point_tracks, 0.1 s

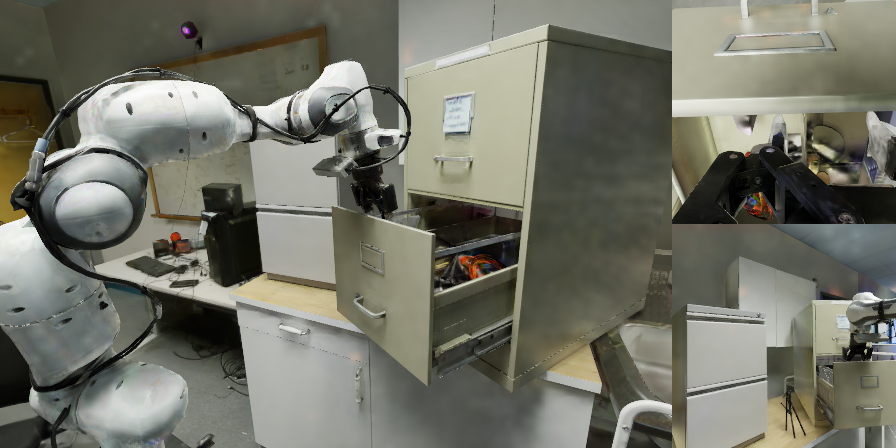R 103 7 764, 27 90 33, -45 -18 87, 58. Camera 590, -5 -97 -24
0: (367.5, 178.2, 0.725)
1: (389.9, 230.3, 0.730)
2: (370.9, 224.1, 0.798)

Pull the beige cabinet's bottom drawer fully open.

0: (357.5, 181.2, 0.714)
1: (380.2, 233.9, 0.724)
2: (360.4, 227.0, 0.790)
